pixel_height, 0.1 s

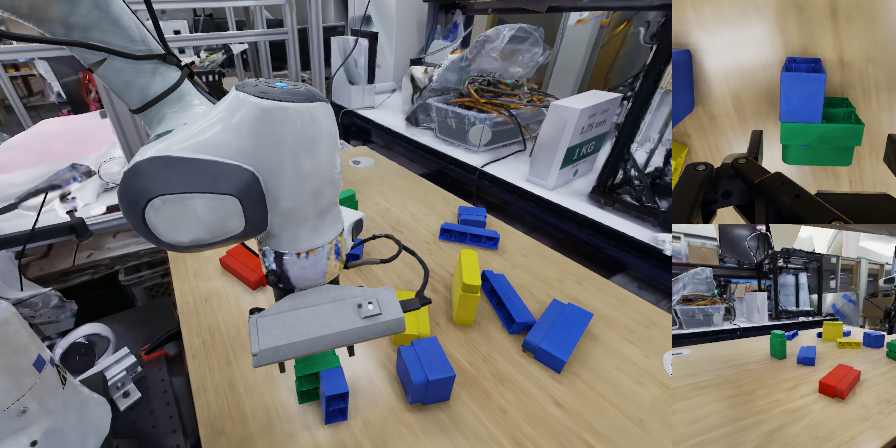R -43 396 270, 0 100 0, -97 0 -23, 87. Camera 474, -2 55 83, 100 4 0

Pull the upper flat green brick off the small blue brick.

R318367057500500501501
